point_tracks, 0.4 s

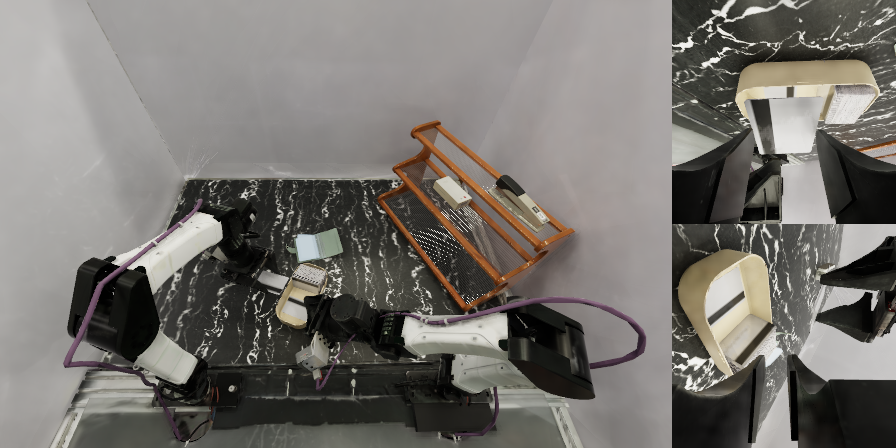R -68 205 713, -81 6 58, -46 -68 -57, 20. L -184 151 760, 18 65 74, 36 -74 57, 53. Camera 812, 1 -62 -79
0: (349.0, 310.3, 0.643)
1: (313.3, 308.8, 0.724)
2: (305.2, 300.7, 0.701)
10: (249.8, 254.3, 0.672)
11: (274.4, 268.6, 0.781)
12: (260.9, 291.7, 0.739)

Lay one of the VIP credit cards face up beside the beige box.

0: (325.0, 296.2, 0.638)
1: (290.0, 294.5, 0.716)
2: (281.7, 286.0, 0.692)
10: (219.7, 248.2, 0.680)
11: (254.8, 266.6, 0.774)
12: (240.0, 287.6, 0.735)
